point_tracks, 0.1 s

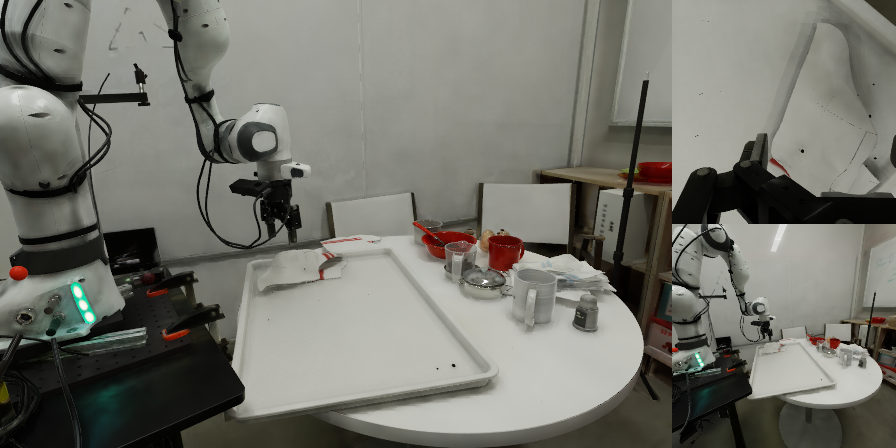R -140 45 1034, 6 96 28, -69 -16 71, 88. Camera 459, -5 -96 -28
0: (278.0, 196.3, 1.000)
1: (295.2, 245.3, 0.996)
2: (270.7, 237.2, 1.072)

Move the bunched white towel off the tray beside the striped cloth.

0: (275.1, 203.4, 1.001)
1: (292.3, 252.3, 0.997)
2: (268.0, 243.8, 1.073)
